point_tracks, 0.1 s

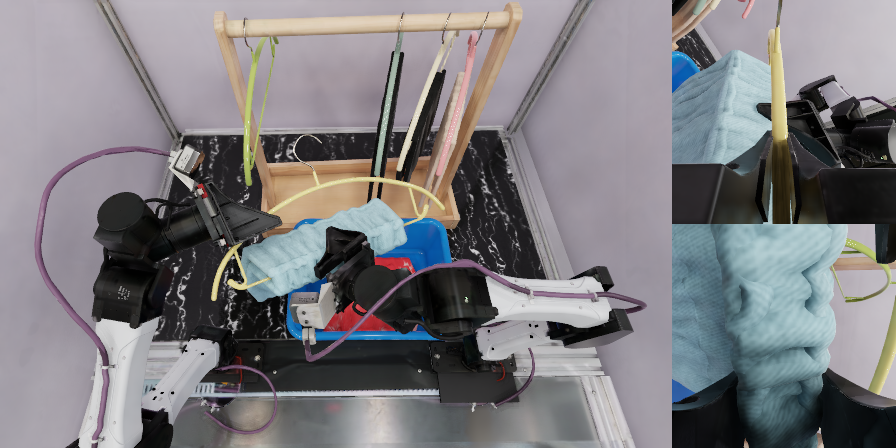R -8 36 632, -71 -36 60, -12 -78 -61, 46. L -103 -9 578, 89 -40 20, 22 -1 -98, 11. Camera 957, -1 -50 -87
0: (386.7, 276.5, 0.560)
1: (333.7, 259.0, 0.653)
2: (328.8, 230.5, 0.612)
10: (196.9, 250.2, 0.554)
11: (271.3, 218.2, 0.563)
12: (270.4, 218.6, 0.594)

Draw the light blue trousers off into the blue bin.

0: (399.5, 289.7, 0.549)
1: (342.5, 256.1, 0.624)
2: (341.4, 248.0, 0.610)
10: (201.6, 255.7, 0.567)
11: (273.4, 223.0, 0.586)
12: (273.4, 225.5, 0.605)
